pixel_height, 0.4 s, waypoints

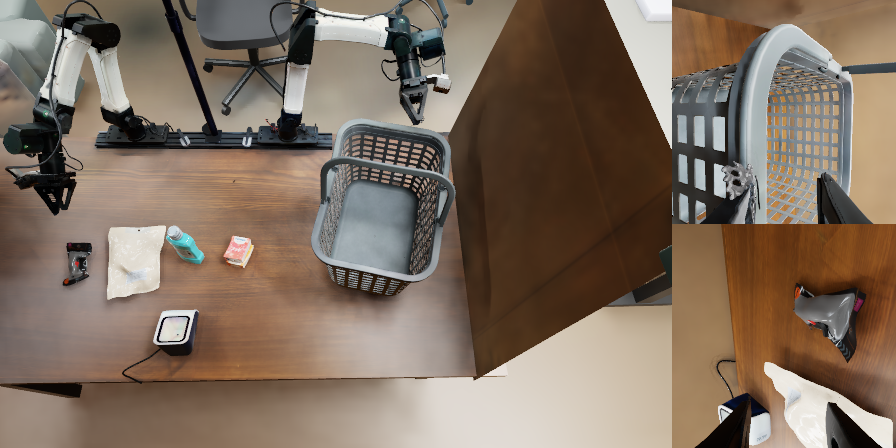R -736 1031 571, 2 62 -78, -1 78 62, 37. L 228 887 768, 18 41 -90, -9 -90 -42, 32. Camera 1192, 1 89 45, 100 -1 0

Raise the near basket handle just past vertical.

R059207162500500500501 L417124292509499502499
